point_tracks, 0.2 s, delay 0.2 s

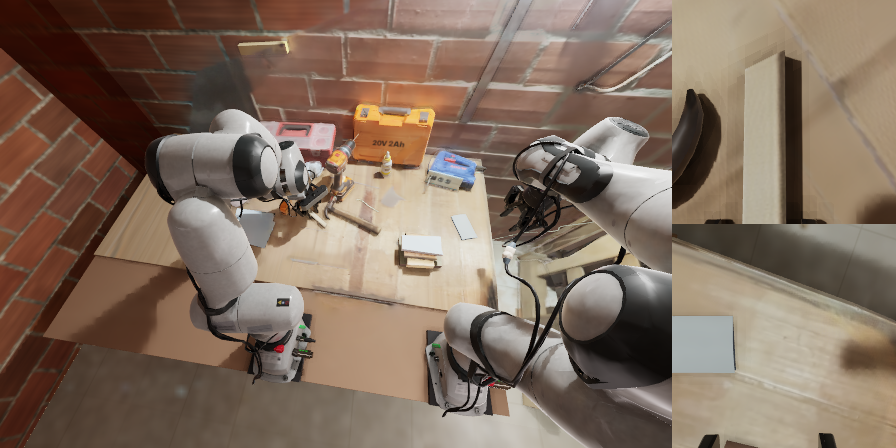R 527 -7 784, -6 51 86, 16 86 -49, 50. L -101 -46 1102, 19 60 77, -73 62 -30, 41. Camera 929, -7 -51 -86
0: (537.7, 198.3, 0.681)
1: (503.3, 212.0, 0.801)
2: (514.6, 231.6, 0.767)
10: (304.3, 194.0, 1.009)
11: (307.1, 217.7, 1.093)
12: (317.7, 209.1, 1.111)

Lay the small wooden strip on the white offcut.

0: (540.0, 196.3, 0.688)
1: (505.1, 211.3, 0.807)
2: (517.6, 230.1, 0.772)
10: (305.2, 195.2, 1.009)
11: (311.5, 216.0, 1.098)
12: (315.0, 213.1, 1.104)
